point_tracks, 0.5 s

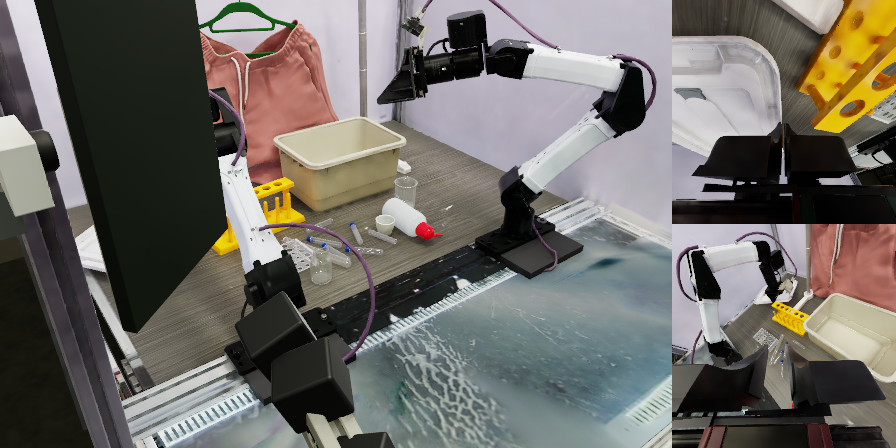R 99 -263 1179, -97 12 20, 16 -28 95, 30. L -342 -8 1286, 14 83 55, 89 13 -44, 2. Camera 723, 0 -85 -52
0: (443.2, 86.0, 1.155)
1: (383.1, 96.7, 1.156)
2: (385.0, 94.9, 1.203)
10: (166.7, 173.4, 1.220)
11: (186.9, 221.0, 1.281)
12: (179.3, 219.7, 1.291)

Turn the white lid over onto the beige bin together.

0: (443.2, 87.0, 1.156)
1: (384.8, 94.8, 1.135)
2: (382.9, 94.9, 1.184)
10: (167.4, 147.7, 1.158)
11: (196.3, 190.3, 1.238)
12: (188.9, 189.6, 1.246)
